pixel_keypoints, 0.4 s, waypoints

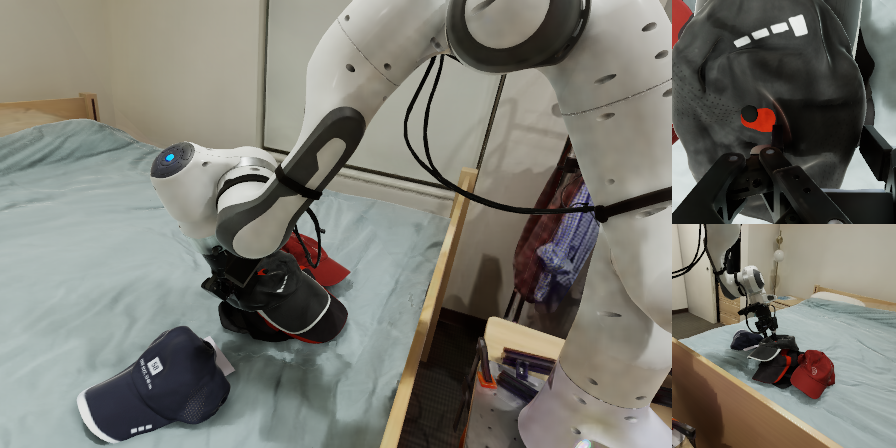R -191 124 802, 11 62 77, -46 72 -52, 59. Camera 578, 10 -90 -42

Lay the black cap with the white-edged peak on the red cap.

R387520475412561466400584491
